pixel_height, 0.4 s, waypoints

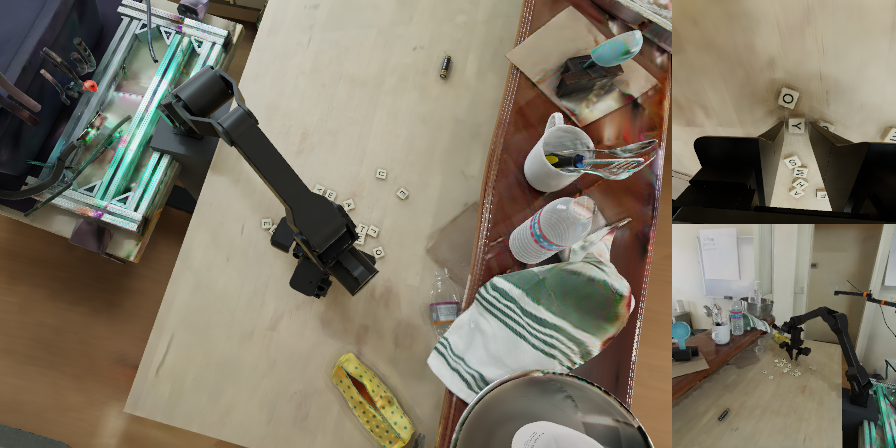R -23 949 192, 0 100 0, -90 0 45, 27. Camera 965, 0 96 27, 100 0 0

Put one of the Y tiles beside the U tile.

R324260012500501500484
